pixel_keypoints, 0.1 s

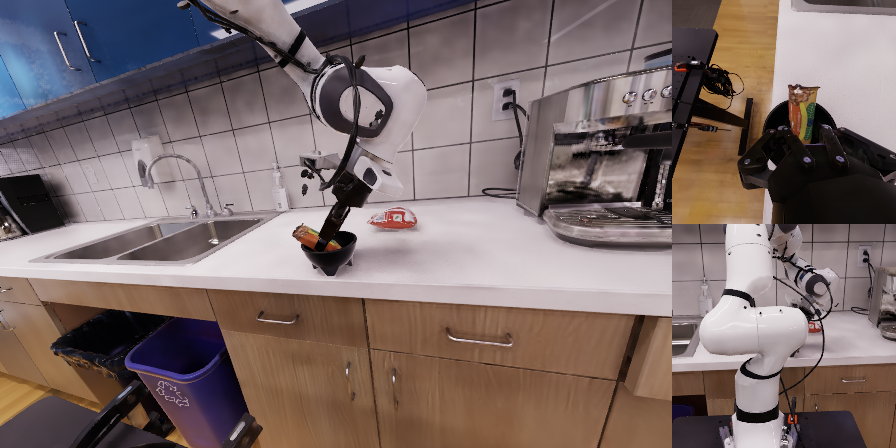R -28 41 517, -44 81 39, 22 -33 92, 42. Camera 245, -13 -95 -30

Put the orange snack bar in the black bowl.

R511458497481538483491518508
